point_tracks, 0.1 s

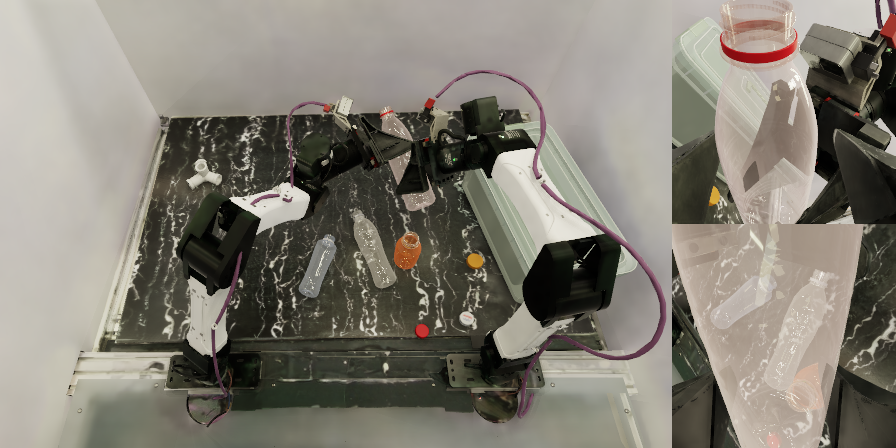R 155 -87 877, -75 6 65, 62 -28 74, 61. L 139 -163 858, 89 -46 2, 4 3 -100, 83. Camera 944, -2 -50 -86
0: (461.2, 175.4, 0.798)
1: (398.6, 187.3, 0.847)
2: (416.8, 179.7, 0.906)
10: (351.5, 173.0, 0.856)
11: (407.1, 142.5, 0.807)
12: (397.4, 150.5, 0.910)

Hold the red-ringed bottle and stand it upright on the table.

0: (461.3, 175.4, 0.798)
1: (399.4, 187.0, 0.849)
2: (416.2, 180.0, 0.904)
10: (352.4, 173.0, 0.861)
11: (407.8, 142.3, 0.817)
12: (396.6, 150.9, 0.919)
